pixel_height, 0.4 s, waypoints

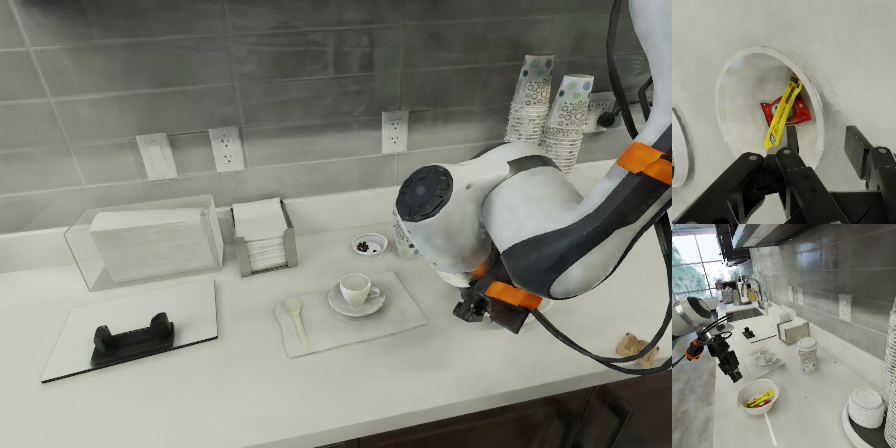R 255 432 496, 49 78 39, -58 63 -52, 41. Camera 527, -2 48 88, 100 5 0

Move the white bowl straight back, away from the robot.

R486299089504499499499
